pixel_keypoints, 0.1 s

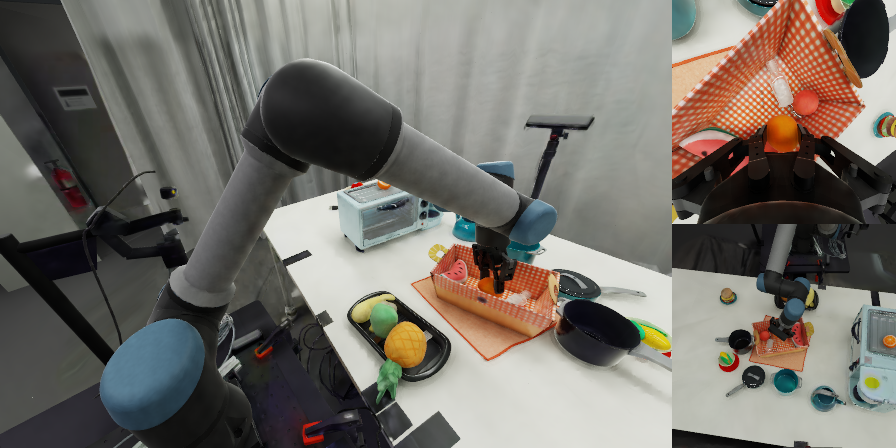R 402 151 628, 12 97 22, 4 22 -98, 44. Camera 558, -10 -87 -48

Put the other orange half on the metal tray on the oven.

R648484488644548465650554528
